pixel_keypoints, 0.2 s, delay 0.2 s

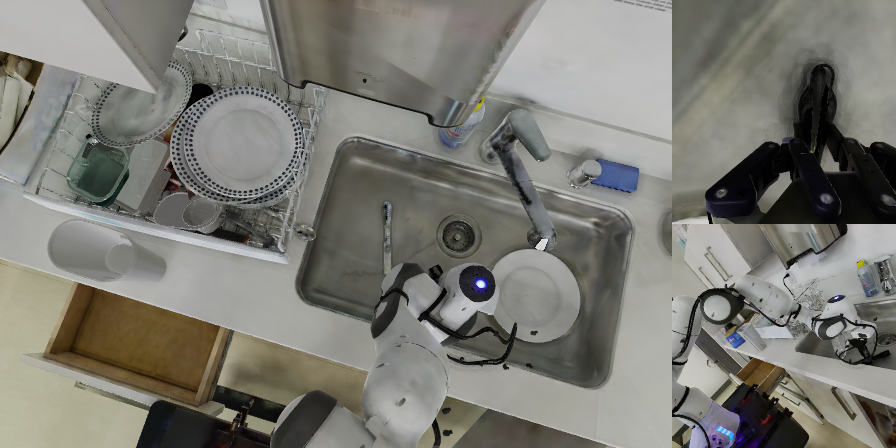R 264 178 1196, 0 21 98, -44 -88 19, 30. Camera 1077, 0 -21 -98

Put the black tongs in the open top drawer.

R619601452609610459605599455
